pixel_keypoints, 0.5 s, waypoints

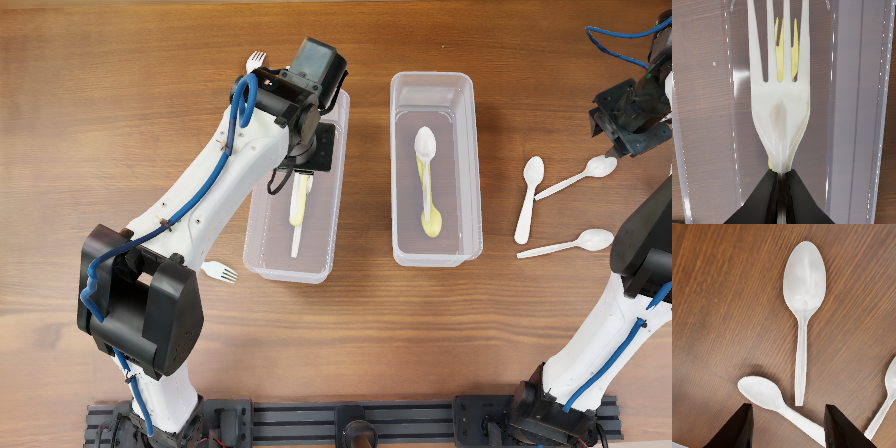R 413 -126 872, 0 27 96, 44 86 -25, 35. L -53 -95 833, 0 9 100, 99 10 -1, 6. Camera 908, 0 -31 -95

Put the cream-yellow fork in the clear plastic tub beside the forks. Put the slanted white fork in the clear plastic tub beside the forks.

R802333525752369521775415518 L458374500471405500458402500
